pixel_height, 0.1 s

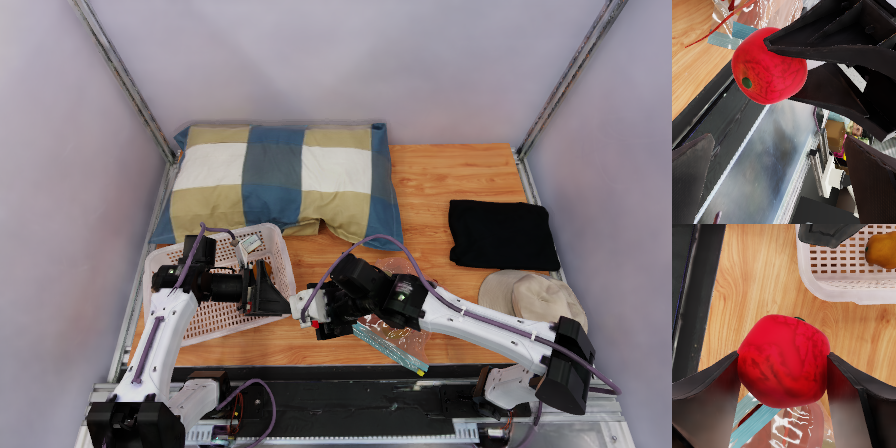R -37 803 242, -74 67 0, -21 -22 95, 58. L -117 774 247, 92 37 9, 38 -90 -21, 91. Camera 985, -1 87 50, 100 1 0

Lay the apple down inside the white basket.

R318313210504508516496 L285309216509503497500
